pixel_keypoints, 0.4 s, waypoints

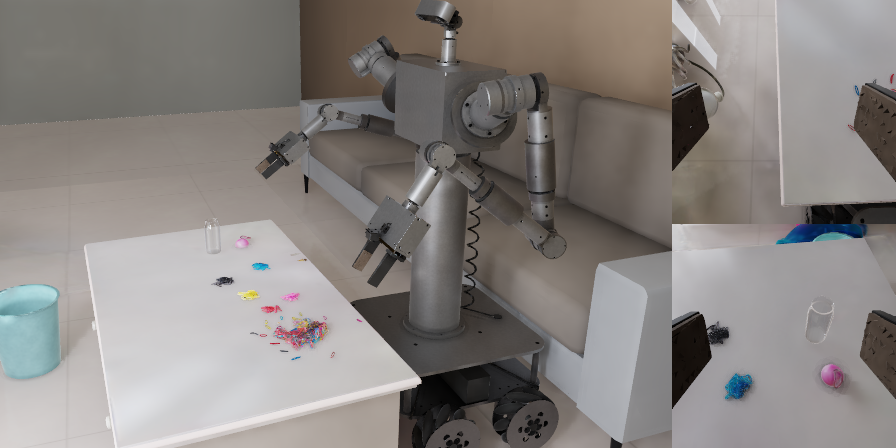R -239 -174 2240, -75 66 -6, -33 -29 90, 78. L 68 104 1472, -54 83 10, -34 -33 88, 78. Camera 897, 0 -94 -34

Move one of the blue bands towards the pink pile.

L550513515
